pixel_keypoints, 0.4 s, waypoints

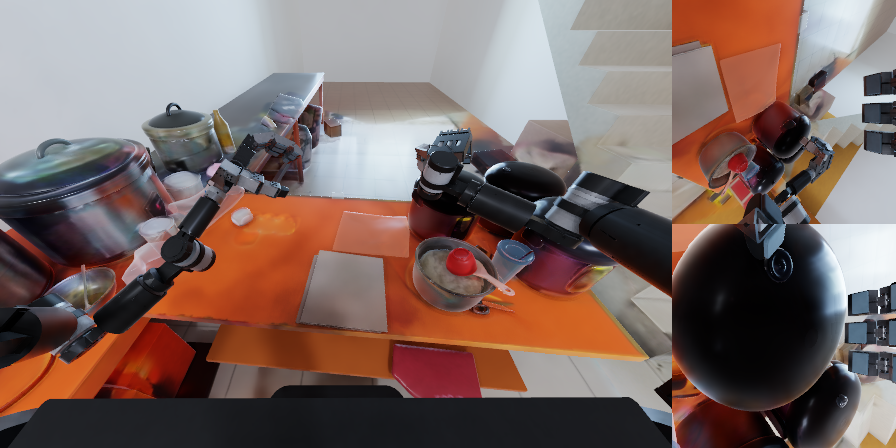R 382 -194 846, 25 69 68, -90 42 -10, 88, tips -105 -45 143, -141 -150 138, -114 -169 138, -90 -188 129. L -136 -116 612, 79 49 37, 2 -62 78, 114, tips -111 43 144, -160 173 129, -136 196 129, -107 213 120. Base. Camera 686, 0 -75 -66

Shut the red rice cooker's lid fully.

R603378501613415500591431503t499499500i500500500m500500500r500500500 L408396500454420495444454506t500500500i500500500m500500500r500500500 B500500500
